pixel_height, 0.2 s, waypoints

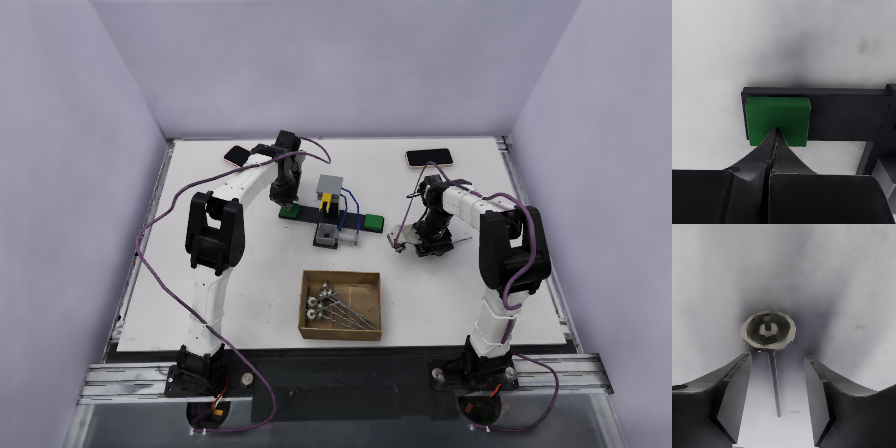R 271 911 499, -7 100 -5, -30 3 95, 46. L -142 884 623, 5 95 30, 99 0 -17, 0. Camera 926, 0 85 53, 100 0 0

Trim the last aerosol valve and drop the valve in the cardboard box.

R430249020502498499500 L290210012498500501500
